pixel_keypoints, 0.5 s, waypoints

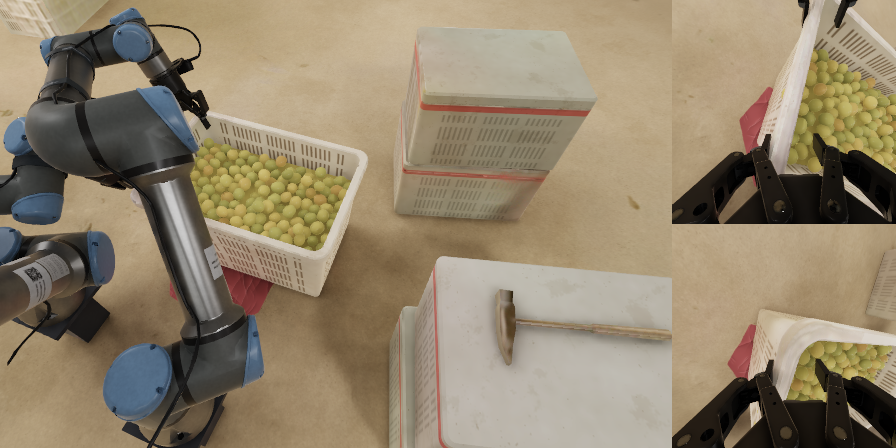R -393 -273 1152, 37 71 60, 92 -19 -35, 57. L -468 -101 1029, 38 20 90, 92 -19 -34, 57. Camera 1073, 0 -57 -82

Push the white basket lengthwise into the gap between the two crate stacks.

R336302502353363501371354504 L275418500327436502307445499
